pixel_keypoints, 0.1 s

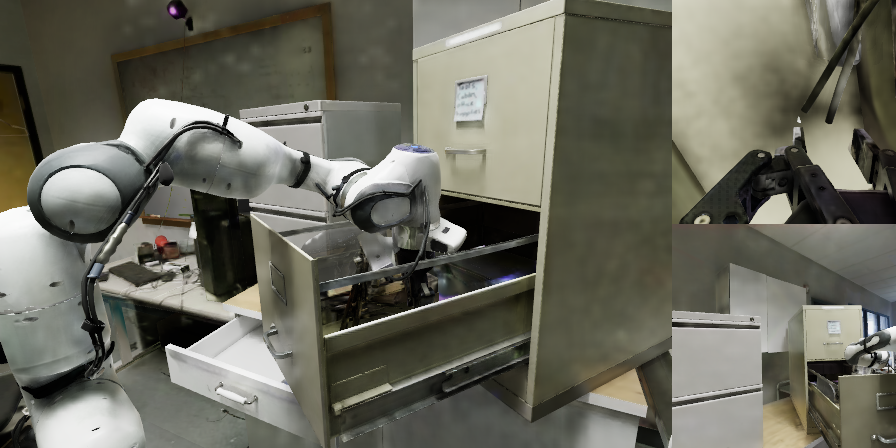R 167 178 776, 11 89 45, -15 -43 89, 42. Camera 589, -5 -97 -24

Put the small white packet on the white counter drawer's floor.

R580575511586662511574628516
